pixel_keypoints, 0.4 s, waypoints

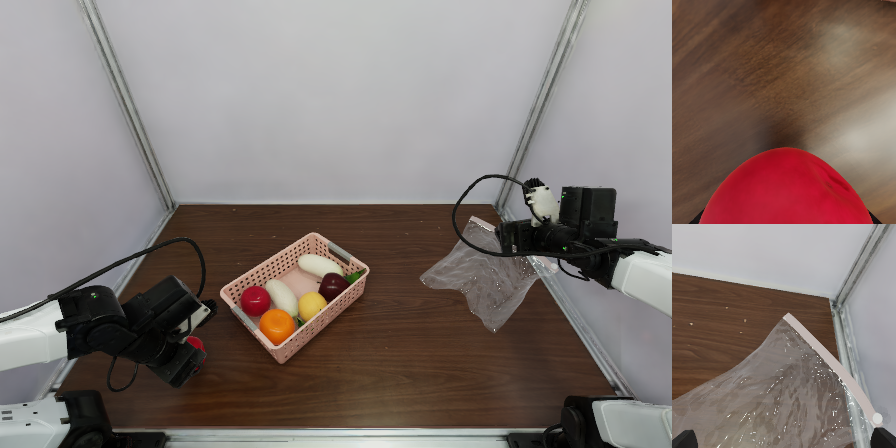R 402 10 694, 2 -16 99, 99 -16 -5, 95. L -295 260 621, 4 53 85, 84 44 -31, 70. Camera 651, 0 -78 -63

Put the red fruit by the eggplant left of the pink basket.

R720525500 L323686523371720522342684520
